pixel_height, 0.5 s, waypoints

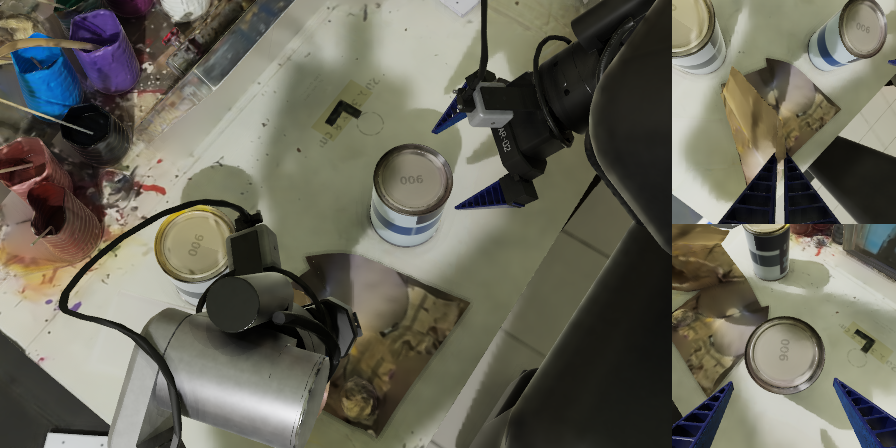R 137 802 396, -69 71 -15, -21 0 98, 103. L -22 752 182, 17 91 38, 93 -27 23, 9. Camera 937, 0 93 37, 100 0 0

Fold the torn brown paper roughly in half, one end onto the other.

R450166135500500500501 L340322172500507494491
